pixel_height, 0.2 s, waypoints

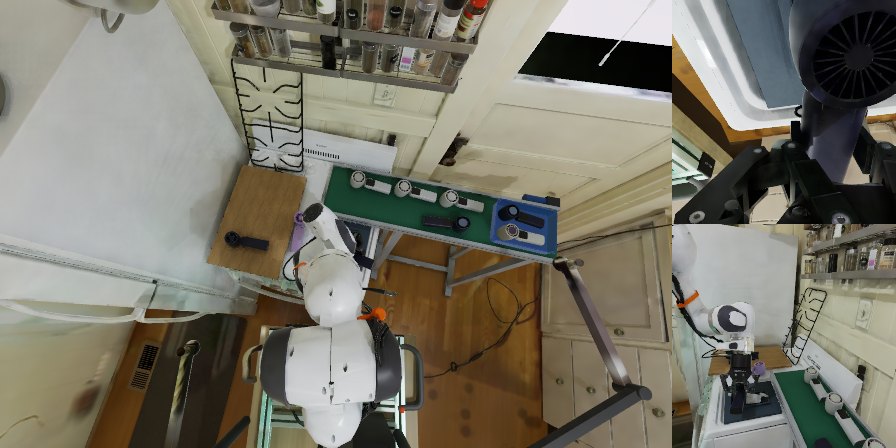R 67 1068 214, 42 89 -21, 43 1 90, 39. Camera 1152, -1 95 31, 100 1 0

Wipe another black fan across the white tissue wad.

R360259089500501500461
